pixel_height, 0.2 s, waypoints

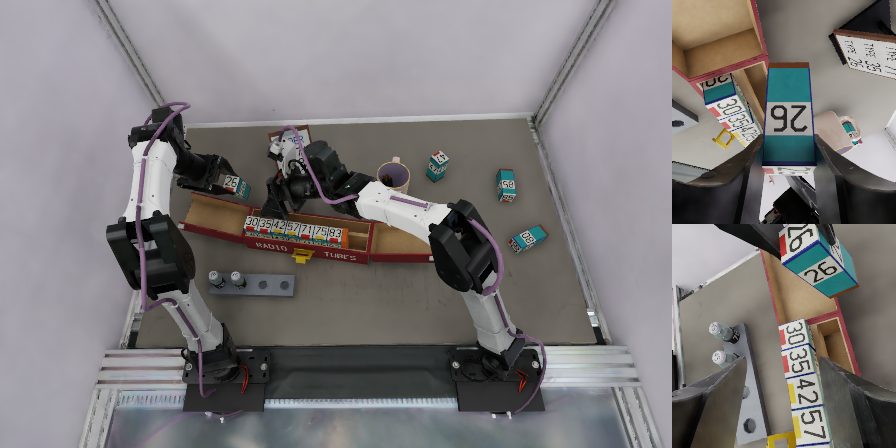R -192 779 496, -92 35 17, 30 37 88, 60. L -294 780 554, 24 93 27, 26 -33 91, 36. Camera 965, -4 87 49, 100 5 0

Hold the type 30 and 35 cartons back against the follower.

R258215135529483472501 L229188180491490497488
